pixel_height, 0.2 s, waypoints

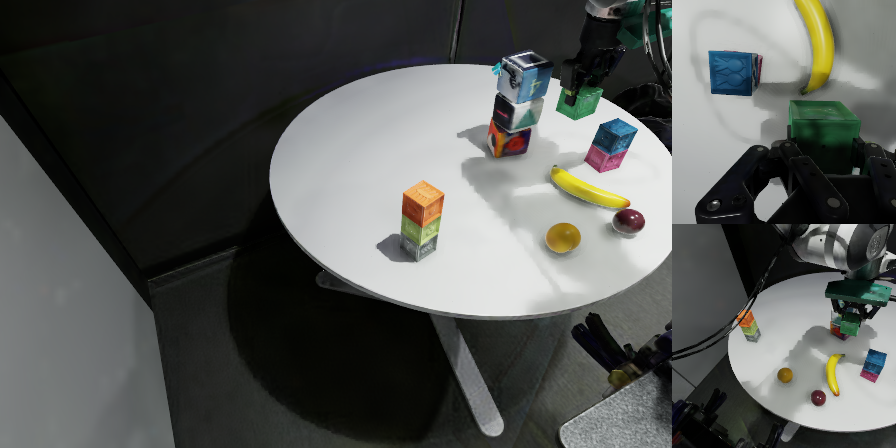R 474 467 781, 2 100 0, -91 1 -42, 48. Camera 657, -6 72 69, 100 9 0

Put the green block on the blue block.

R602095195500497502460
